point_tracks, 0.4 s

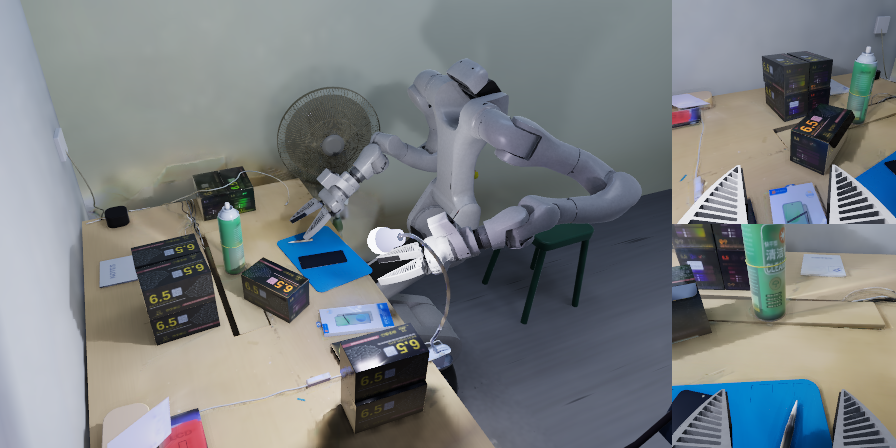R -117 13 1745, -73 68 1, -46 -50 73, 96. L 120 114 1337, -91 32 25, 3 -56 83, 75. Camera 1062, 0 -83 -56
0: (326.9, 202.8, 1.743)
1: (307.8, 237.0, 1.702)
2: (293.2, 219.0, 1.787)
10: (429.0, 254.5, 1.306)
11: (382.8, 257.7, 1.376)
12: (384.4, 281.5, 1.298)

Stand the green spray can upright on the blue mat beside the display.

0: (302.5, 199.1, 1.688)
1: (282.4, 232.5, 1.631)
2: (265.2, 214.7, 1.712)
10: (429.0, 254.5, 1.306)
11: (382.8, 257.6, 1.376)
12: (384.5, 281.7, 1.297)
